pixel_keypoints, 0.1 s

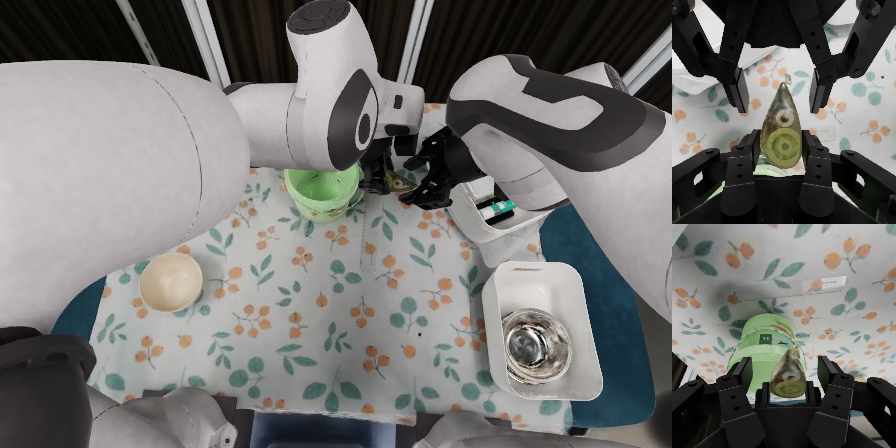R 127 -74 720, -56 22 80, -19 90 -38, 58. L 83 -82 716, 31 41 86, -19 91 -37, 36. Camera 838, 2 -37 -93

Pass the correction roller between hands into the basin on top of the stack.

R626405505573413504568467508 L531366500547436509548421491
